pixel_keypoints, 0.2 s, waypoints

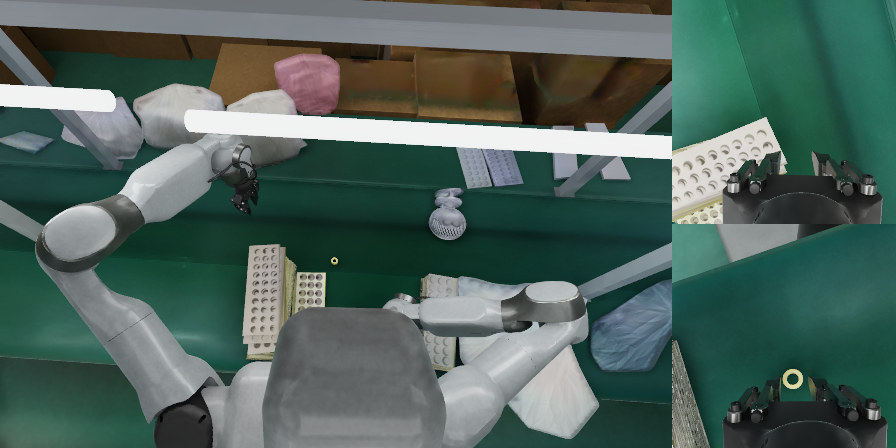R 158 369 1226, 0 43 90, -93 -32 15, 33. L -248 -46 1098, -1 43 90, 36 -84 41, 37. Camera 1280, 1 -43 -90

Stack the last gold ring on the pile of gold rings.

R552656503553669503541662502 L408445500422463502412491499
